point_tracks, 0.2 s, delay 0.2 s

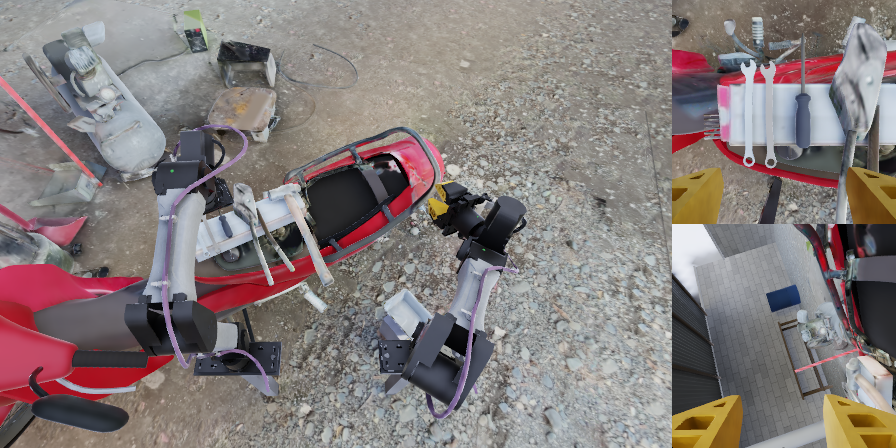R 240 -70 847, -49 -64 59, -15 73 67, 38. L -303 -48 830, -27 12 95, 88 -37 30, 59. Camera 1544, 0 -53 -85
0: (473.2, 227.0, 0.776)
1: (441.1, 184.7, 0.827)
2: (432.9, 203.7, 0.866)
10: (201.7, 193.0, 0.716)
11: (222.7, 197.3, 0.842)
12: (189.1, 209.5, 0.819)

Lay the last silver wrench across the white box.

done
